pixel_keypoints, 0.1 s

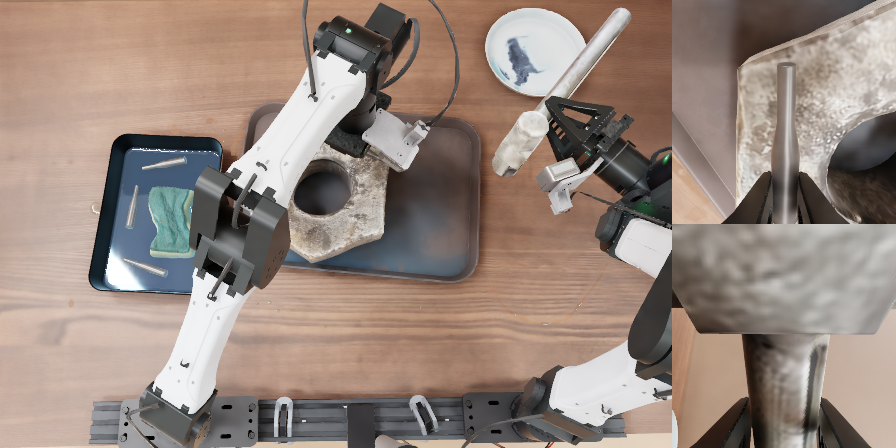R 296 -157 778, -71 -67 20, 1 -29 -96, 31. L 31 -123 875, 5 30 95, -49 84 -24, 12. Camera 913, 1 -30 -95

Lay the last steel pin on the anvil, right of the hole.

R783415500710335481716325519 L519331529516398525522383522
